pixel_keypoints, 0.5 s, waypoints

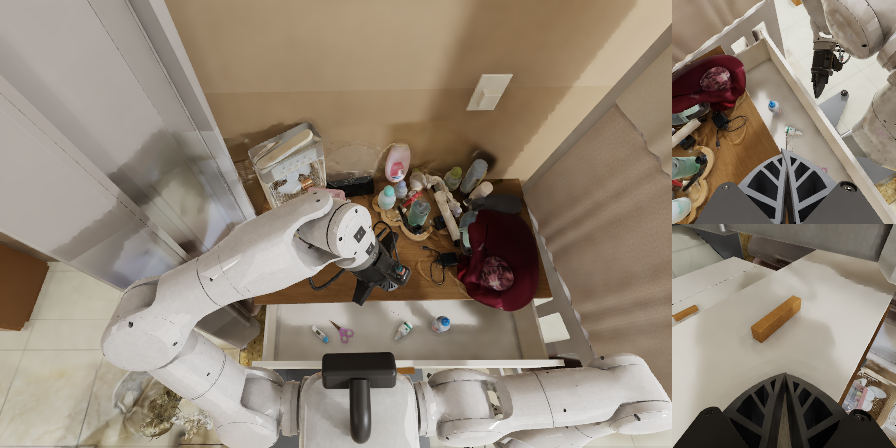R 284 448 982, -65 -28 71, -63 -33 -70, 0. L 116 124 677, 48 48 73, -49 84 -23, 1. Camera 1031, -2 -43 -90

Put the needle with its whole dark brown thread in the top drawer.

R632764500596725500593725500 L540608731544634720547627718
